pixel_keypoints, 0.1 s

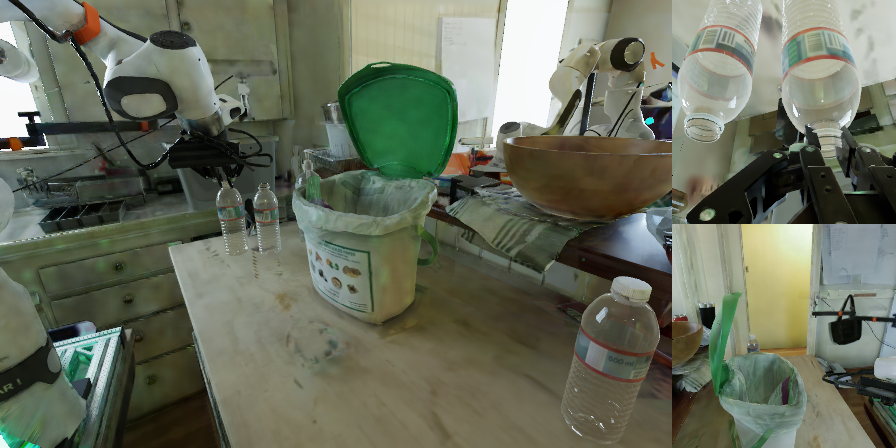R -273 -101 820, 0 60 80, -99 9 -7, 19. Camera 369, -3 -94 -33

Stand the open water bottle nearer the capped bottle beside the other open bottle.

R392381566408433561396434560
